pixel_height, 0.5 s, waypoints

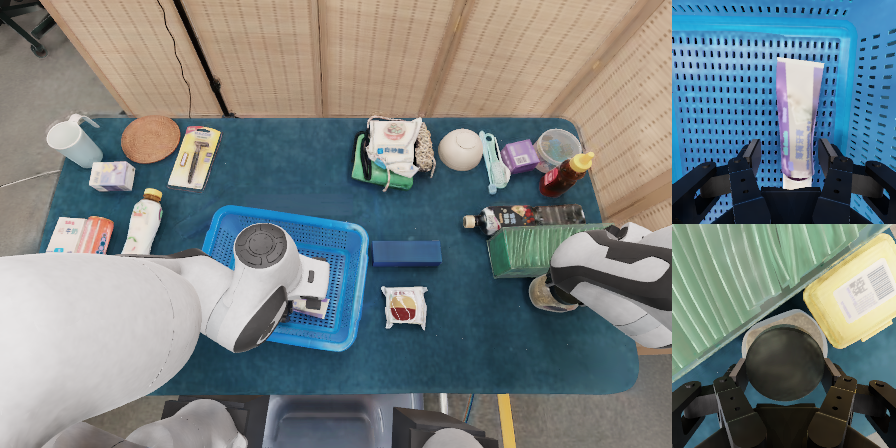R 481 752 144, 0 100 1, 83 1 -55, 63. L -103 786 142, 0 100 -3, -11 -3 -99, 52. Camera 839, 0 93 37, 100 0 0

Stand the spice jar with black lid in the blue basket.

R571284165499501500461 L270282143496487506511
